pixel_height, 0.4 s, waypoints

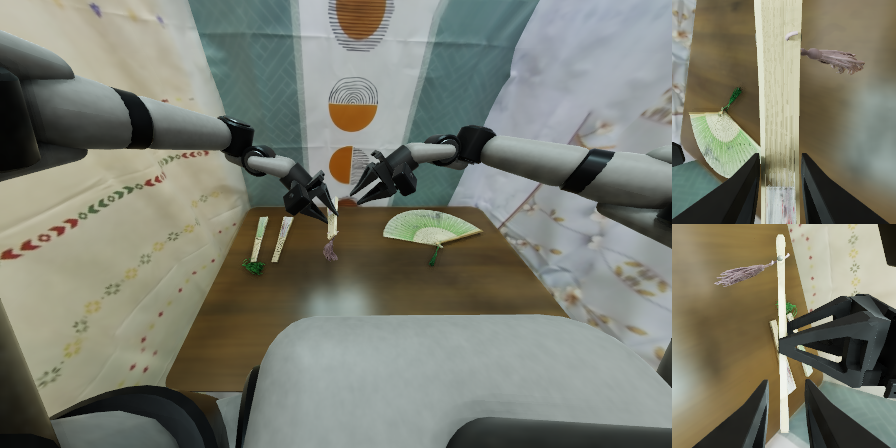R 49 261 341, -77 60 -22, -64 -72 26, 24. L -14 304 324, 64 72 -25, -77 60 -23, 27. Base. Camera 533, 0 72 70, 100 0 0

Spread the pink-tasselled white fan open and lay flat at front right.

R356197268500500500501 L332214235500500499473
